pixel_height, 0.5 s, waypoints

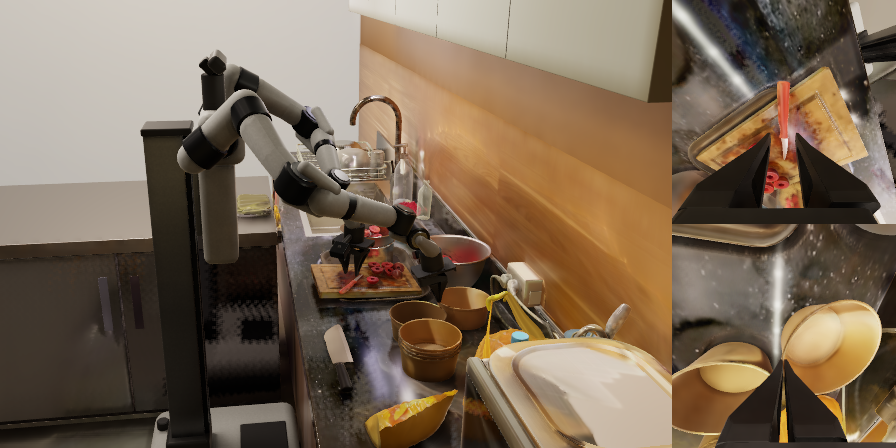R 261 773 1568, 20 98 7, 96 -21 20, 2. L 43 761 1709, -6 100 -1, -90 -5 44, 30. Camera 846, 0 34 94, 100 0 0

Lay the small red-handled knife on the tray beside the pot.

R439299070499501499511 L350274076500500501499
